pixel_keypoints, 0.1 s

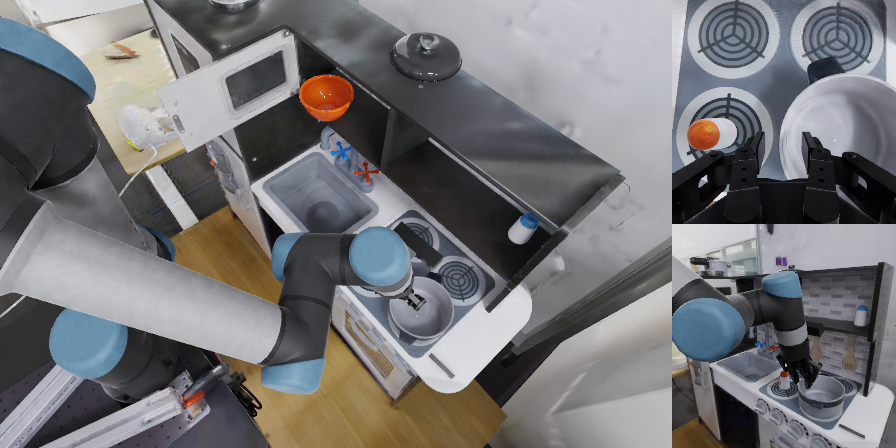R 123 125 783, 23 30 93, 68 63 -37, 34. Camera 1313, 0 -52 -85

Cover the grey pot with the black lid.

R554568458552573463570599465
